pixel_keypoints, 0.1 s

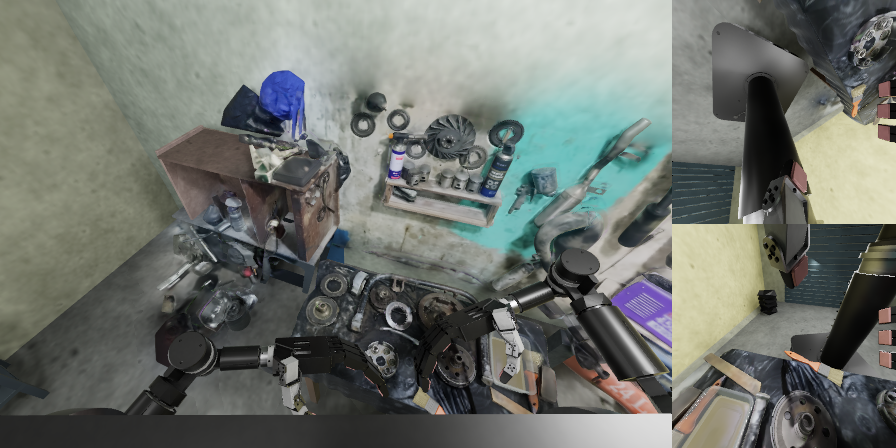R 352 361 643, -43 48 -77, -44 63 64, 117, tips -38 84 168, 68 210 227, 67 238 202, 64 257 170. L -23 428 630, 61 41 -67, -60 -30 -74, 122, tips -35 -91 164, 69 -223 214, 65 -250 189, 61 -267 155. Base. Camera 929, 0 -71 -71

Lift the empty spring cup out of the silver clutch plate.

R649668500673716500627739500t500500499i500500500m500500500r500500500 L463717500t500500500i500500500m500500500r501500500 B510499504
